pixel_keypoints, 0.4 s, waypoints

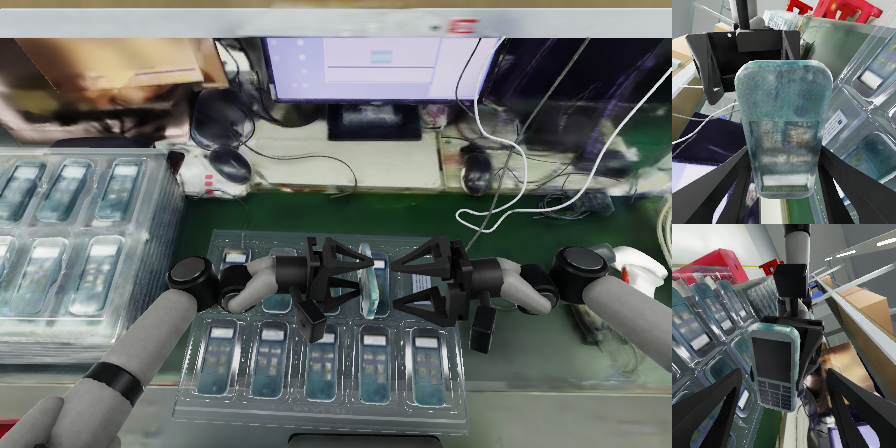R 92 89 550, -99 10 8, -13 -82 -56, 72. L 42 79 592, 98 3 20, -15 81 57, 53. Camera 700, -1 -48 -88

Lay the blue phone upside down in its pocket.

R638585522554627501556552499 L449584517527596489528549501
